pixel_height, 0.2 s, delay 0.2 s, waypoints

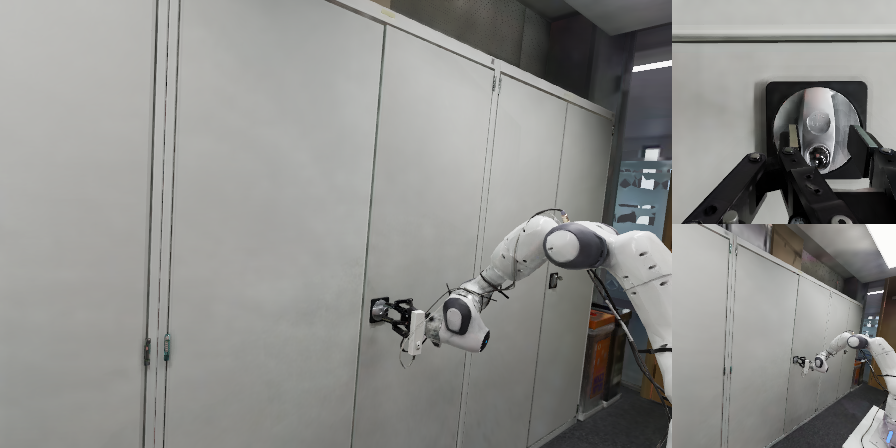R 204 406 1336, -78 0 62, 0 -100 0, 41. Camera 650, 1 8 100, 100 -7 0

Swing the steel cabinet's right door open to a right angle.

R384311243500499500499
